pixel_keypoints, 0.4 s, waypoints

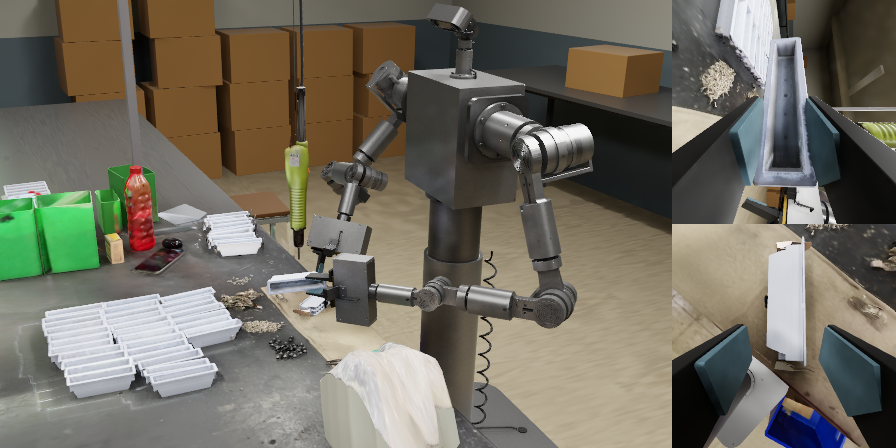R -18 137 1975, -25 96 -11, -90 -18 40, 52. L -52 138 1762, -88 -8 46, -6 -96 -27, 28. Camera 871, 0 -94 -34

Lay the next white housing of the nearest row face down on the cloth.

R504512500505583501482576499 L548610507502578501502599506
